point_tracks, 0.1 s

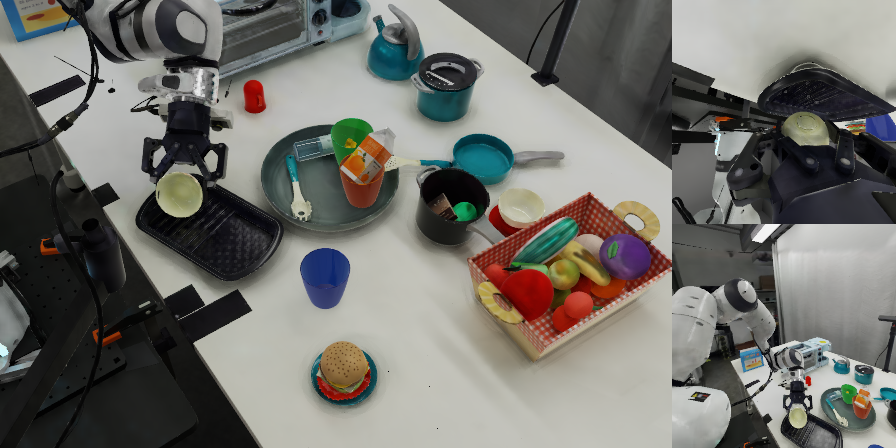R -264 -41 1221, -9 99 -6, 100 8 -5, 76. Camera 982, 0 -63 -78
0: (188.1, 130.1, 1.228)
1: (153.7, 197.4, 1.224)
2: (208.9, 201.9, 1.219)

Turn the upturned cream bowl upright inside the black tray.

0: (190.4, 136.6, 1.241)
1: (162.1, 204.1, 1.237)
2: (207.9, 207.1, 1.233)
